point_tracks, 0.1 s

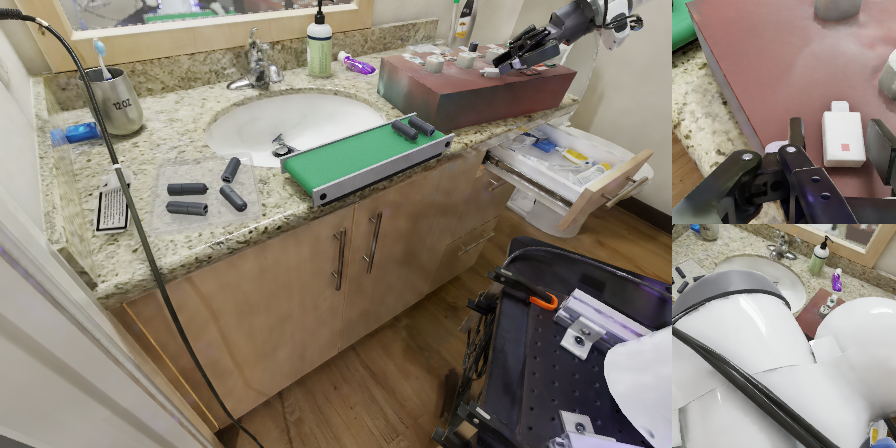R 363 -349 715, -80 39 45, 7 -69 72, 41. Camera 354, 4 -71 -70
0: (562.6, 28.1, 0.660)
1: (505.8, 69.4, 0.692)
2: (497.6, 60.1, 0.737)

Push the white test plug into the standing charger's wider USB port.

0: (558.2, 30.2, 0.668)
1: (502.1, 71.5, 0.702)
2: (494.6, 61.9, 0.746)
